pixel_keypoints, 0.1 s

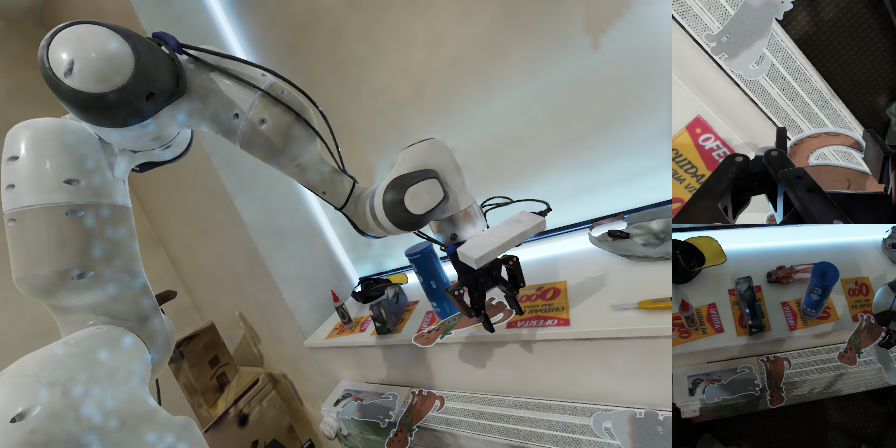R 300 170 494, 45 89 4, -88 46 -11, 57. Camera 400, -45 -89 -4

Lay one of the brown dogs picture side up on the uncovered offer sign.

R655517573687591577676607570
